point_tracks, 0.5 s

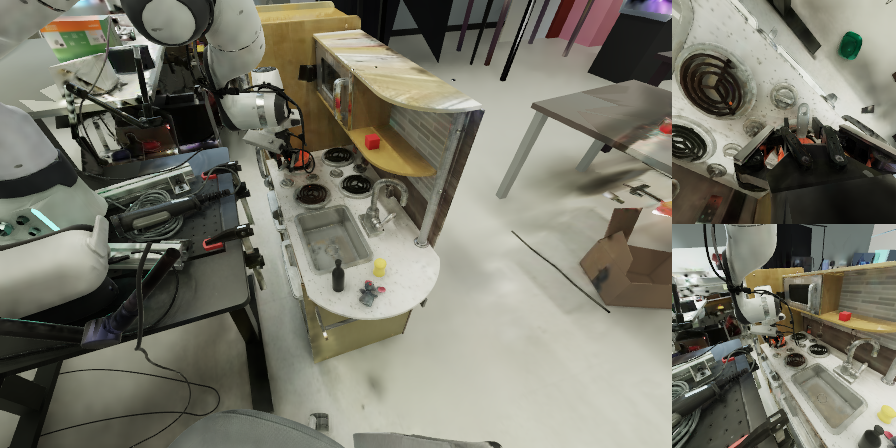R -185 -208 1085, 4 65 76, -88 -34 34, 46. Camera 662, 0 -70 -71
0: (279.5, 138.7, 0.994)
1: (293.1, 169.7, 1.073)
2: (278.4, 164.8, 1.096)

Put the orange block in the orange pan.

0: (277.4, 122.3, 0.940)
1: (292.6, 155.8, 1.020)
2: (277.6, 150.7, 1.045)
